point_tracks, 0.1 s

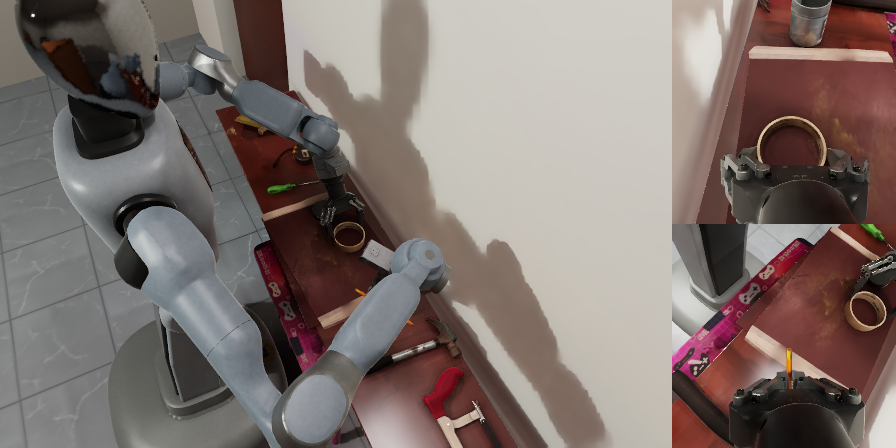R 73 171 1218, -26 33 91, 47 -78 42, 6. L 35 31 1443, 25 87 43, -87 39 -29, 88. Camera 1201, 0 -60 -80
0: (384.8, 285.3, 1.109)
1: (364.7, 301.5, 1.212)
2: (369.7, 292.1, 1.223)
10: (338.0, 196.8, 1.391)
11: (331.8, 243.0, 1.427)
12: (365.3, 227.4, 1.459)

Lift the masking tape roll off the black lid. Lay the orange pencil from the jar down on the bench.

0: (378.3, 289.6, 1.120)
1: (362.9, 309.2, 1.221)
2: (365.5, 301.7, 1.231)
10: (338.3, 197.0, 1.391)
11: (329.6, 244.4, 1.424)
12: (367.8, 226.7, 1.461)
